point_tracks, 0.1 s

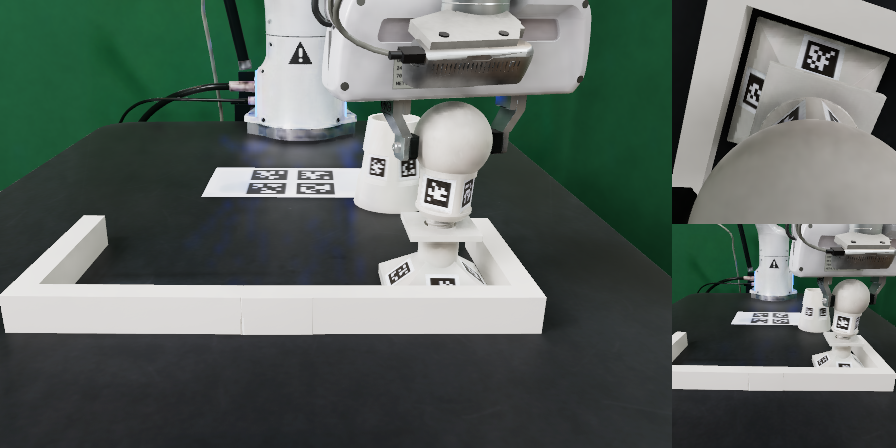R 89 -64 494, -2 94 35, -95 10 -31, 60. Camera 240, 2 -94 -35
0: (465.9, -28.6, 0.453)
1: (497.4, 137.4, 0.507)
2: (404.5, 143.2, 0.482)

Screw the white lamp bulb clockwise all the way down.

0: (463.6, -27.1, 0.453)
1: (498.4, 143.4, 0.492)
2: (401.7, 139.8, 0.497)
